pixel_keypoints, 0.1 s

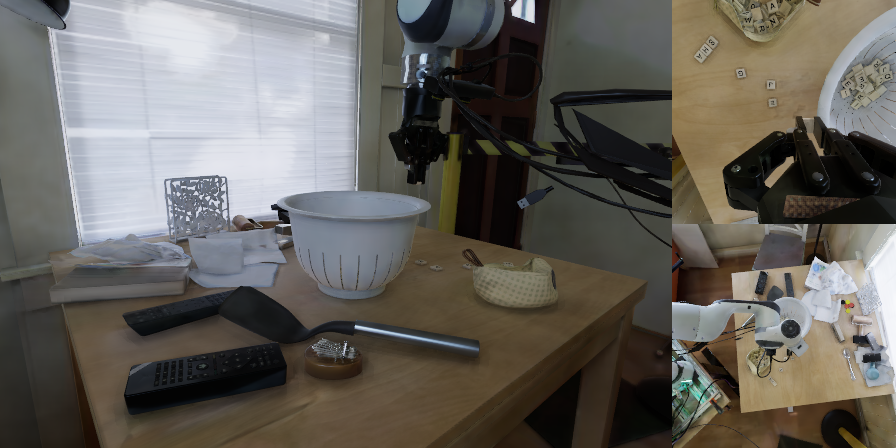R 157 -91 769, -4 97 23, -85 9 -51, 17. Camera 275, 1 -97 -23

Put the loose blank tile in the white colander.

R575326472576424467568424476
